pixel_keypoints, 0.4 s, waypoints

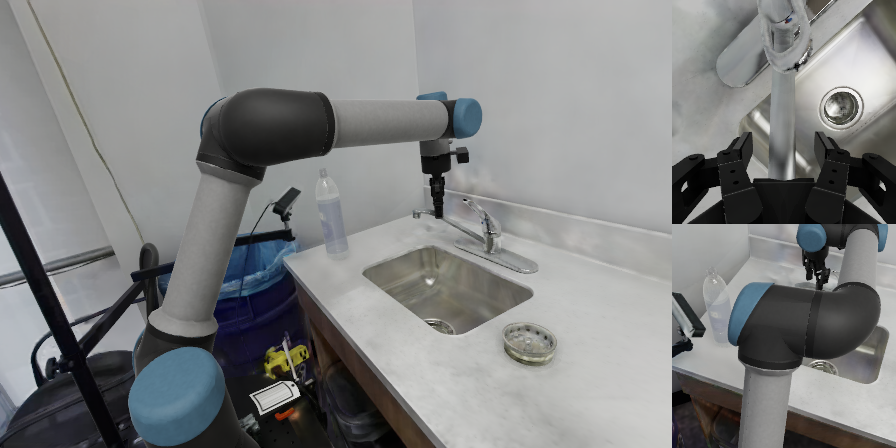R 285 -40 905, 17 93 33, -28 37 -89, 55. Camera 452, -16 -93 -33

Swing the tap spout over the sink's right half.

R600426492601484489604496495
